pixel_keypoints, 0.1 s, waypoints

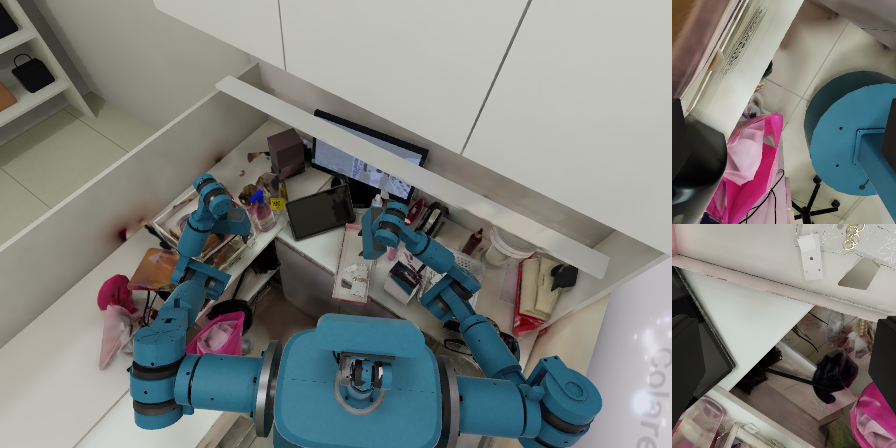R 87 66 1220, -23 33 91, 2 94 -34, 62. L -335 47 1211, 1 51 86, 99 9 -6, 72. Camera 1288, 2 -53 -85

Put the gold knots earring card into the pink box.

R538513499526514497527545500 L389493500
